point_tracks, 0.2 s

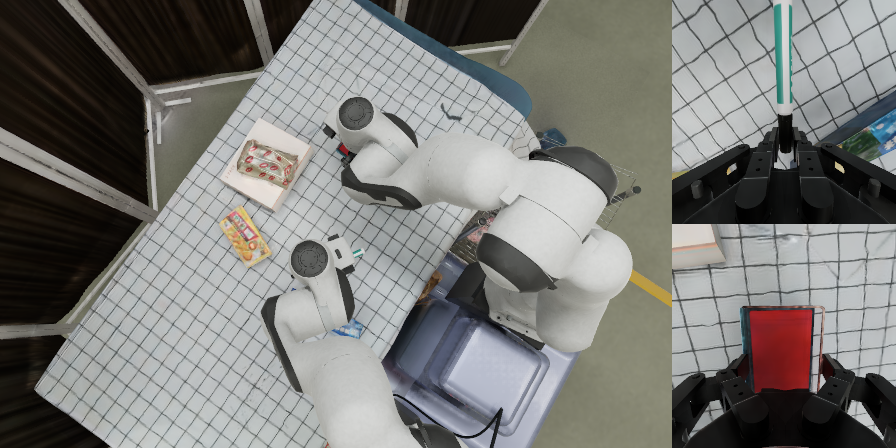R 73 -193 1246, 10 6 99, 63 -78 -2, 78. L -45 119 1189, 1 17 99, 43 89 -16, 15. Camera 1283, -1 -17 -99
0: (361.5, 139.1, 1.127)
1: (352.1, 164.8, 1.246)
2: (375.8, 135.6, 1.245)
10: (315.4, 268.0, 1.071)
11: (320.7, 278.1, 1.186)
12: (314.9, 265.5, 1.192)

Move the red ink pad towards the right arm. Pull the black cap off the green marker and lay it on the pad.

0: (361.9, 140.6, 1.126)
1: (355.2, 162.7, 1.246)
2: (373.3, 140.3, 1.245)
10: (315.0, 268.8, 1.069)
11: (319.1, 276.2, 1.185)
12: (315.6, 268.9, 1.188)
